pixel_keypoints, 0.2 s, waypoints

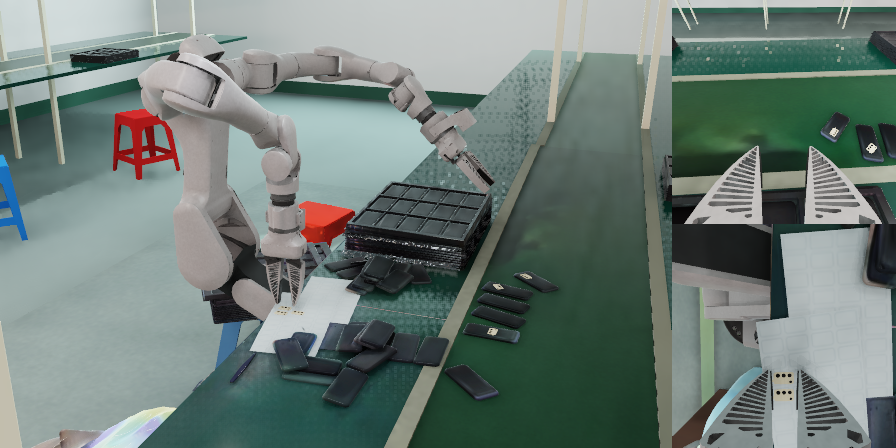R -117 175 1769, 1 94 34, 95 10 -28, 33. L 417 -112 2071, 65 76 -2, -39 32 -86, 60. Camera 799, 0 -94 -34

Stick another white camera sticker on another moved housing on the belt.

R449543501439611501462615500 L621390500646446498653433502
